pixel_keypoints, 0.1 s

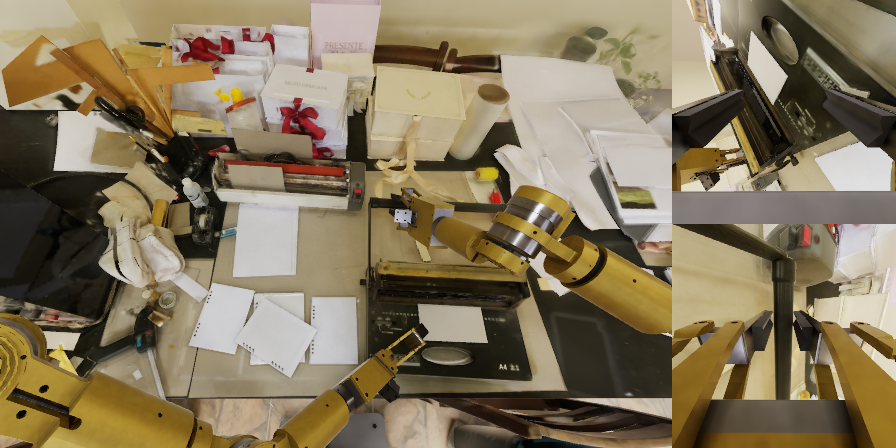R 152 -51 736, -18 -25 95, 5 -97 -25, 28. L 146 241 596, 61 -6 79, -56 68 48, 91. Camera 703, 4 -48 -88

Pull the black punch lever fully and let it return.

R578486518557479512558469522 L543712491560684477583659509
